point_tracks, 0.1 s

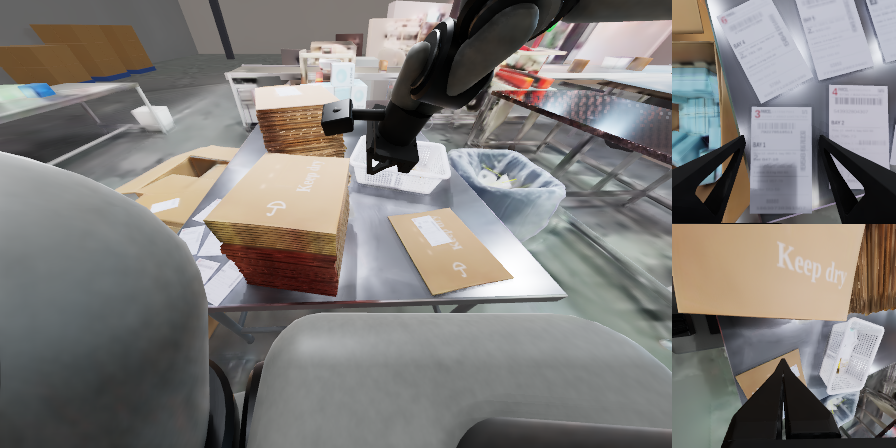R 69 -102 357, -21 37 90, 5 -92 39, 0. L -501 136 533, 12 26 96, 97 16 -16, 88. Base. Camera 499, 0 -69 -72
0: (407.1, 112.8, 0.249)
1: (372.3, 174.4, 0.353)
2: (372.1, 165.9, 0.361)
10: (104.6, 271.5, 0.418)
11: (175.4, 276.0, 0.525)
12: (144.1, 268.3, 0.542)
base: (0.000, 0.000, 0.000)

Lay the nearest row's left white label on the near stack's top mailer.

10: (107.3, 272.4, 0.422)
11: (177.1, 276.8, 0.528)
12: (145.8, 269.0, 0.546)
